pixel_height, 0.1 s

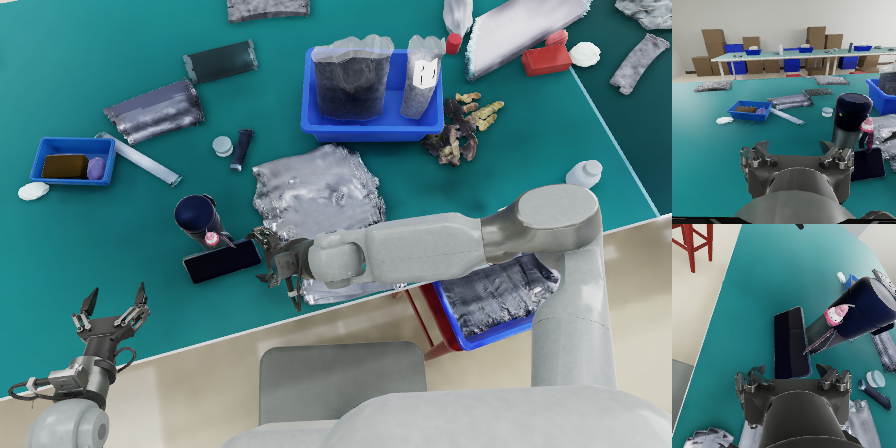R -191 953 297, -63 74 23, -25 -47 85, 89. L -426 845 201, -12 42 90, 99 0 14, 89. Camera 1035, 0 93 37, 100 0 0

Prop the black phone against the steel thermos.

R254256085501500499501 L120287190500500500501
